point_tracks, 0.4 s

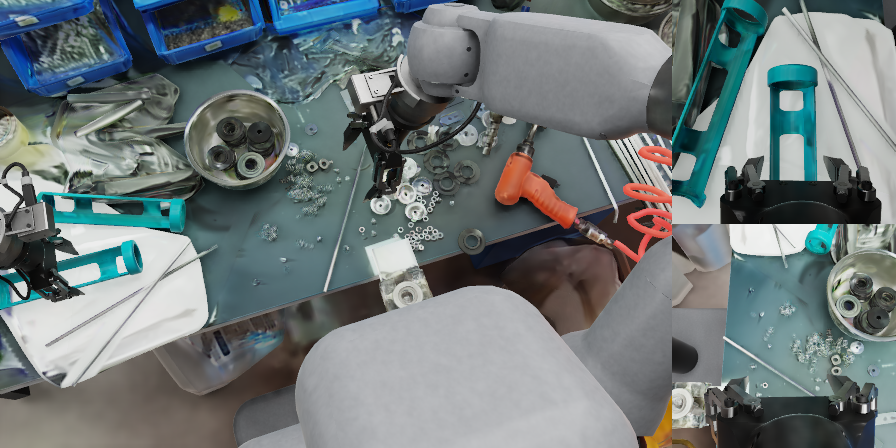R 29 -75 987, -33 41 85, -33 -89 30, 88. L -414 79 1061, 17 28 95, 26 91 -32, 67. Camera 1076, 0 -32 -95
0: (387.0, 131.4, 0.884)
1: (367.9, 205.9, 0.970)
2: (343.5, 142.9, 1.003)
10: (32.5, 255.7, 0.948)
11: (81.4, 299.0, 1.047)
12: (73.8, 248.2, 1.075)

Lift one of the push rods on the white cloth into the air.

0: (387.0, 131.5, 0.884)
1: (367.9, 205.9, 0.970)
2: (343.5, 142.8, 1.003)
10: (16.9, 257.7, 0.887)
11: (75.6, 293.8, 0.990)
12: (62.8, 251.5, 1.011)
